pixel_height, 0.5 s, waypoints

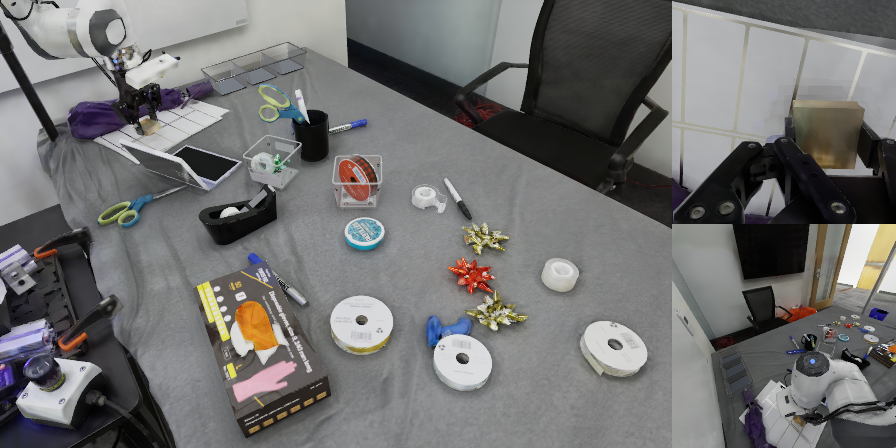R -533 569 1043, -1 100 0, -48 -1 -88, 50. Camera 615, -4 67 74, 100 6 0

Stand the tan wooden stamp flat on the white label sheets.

R149131024501502499460
